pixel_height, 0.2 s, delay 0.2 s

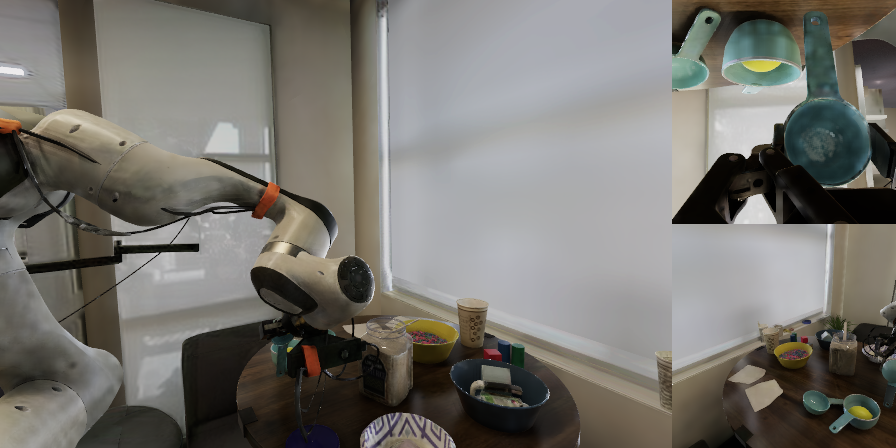R -125 288 713, -44 52 73, -86 -2 -51, 62. Camera 425, 0 7 100, 100 2 0

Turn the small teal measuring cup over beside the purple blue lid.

R283336120512494504460
